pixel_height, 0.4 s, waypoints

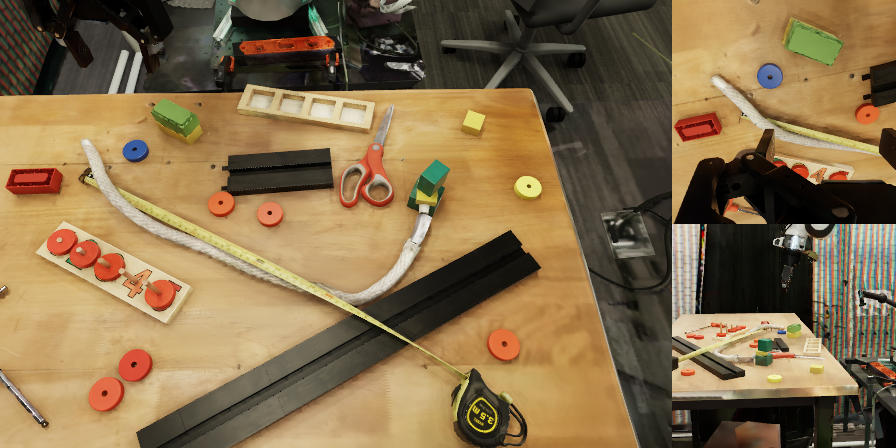R -263 375 410, 1 98 -19, 99 -5 -16, 81. Camera 541, -1 89 46, 100 1 0

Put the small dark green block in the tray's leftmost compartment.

R258097159509453505485
